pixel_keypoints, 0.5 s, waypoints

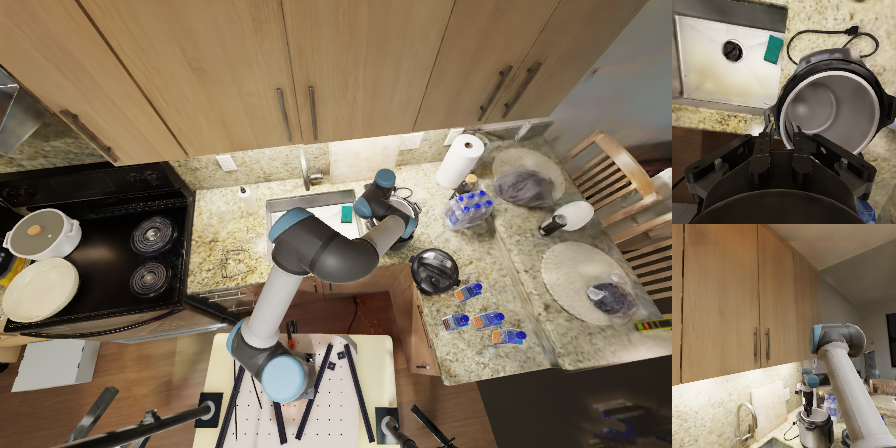R 181 -37 1245, 1 45 89, 96 -26 12, 28. Camera 1347, 0 -45 -89

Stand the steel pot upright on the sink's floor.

R542475534534497531543493531
